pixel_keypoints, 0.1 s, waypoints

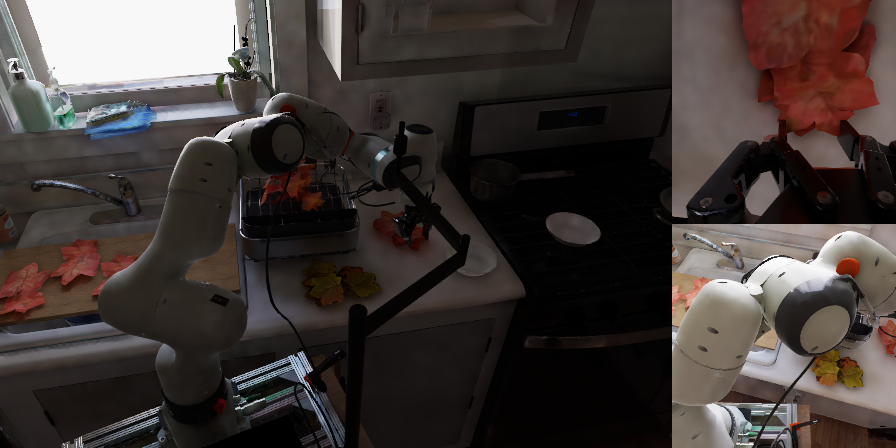R 226 43 1410, 7 79 60, 89 -33 32, 53. Camera 936, 1 -79 -61

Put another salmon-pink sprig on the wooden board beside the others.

R582437460571498462591487460
